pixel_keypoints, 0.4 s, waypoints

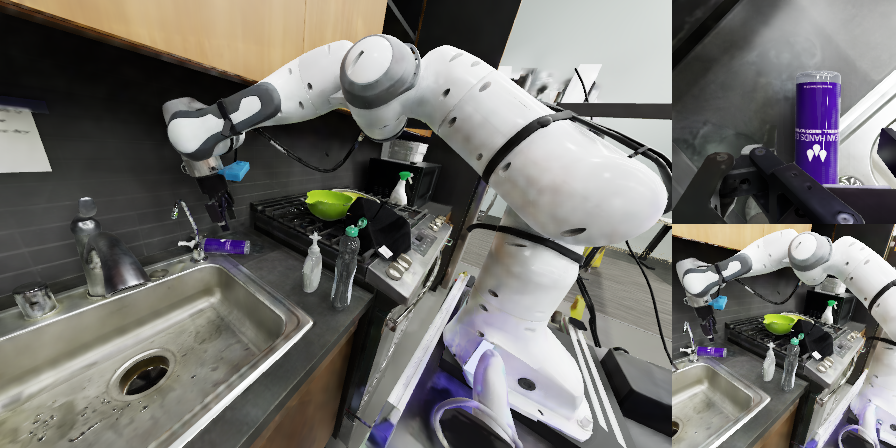R -343 -1 680, 12 86 50, 16 48 -87, 76. Camera 382, 13 -92 -38

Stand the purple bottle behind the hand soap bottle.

R377456520395499506387517517
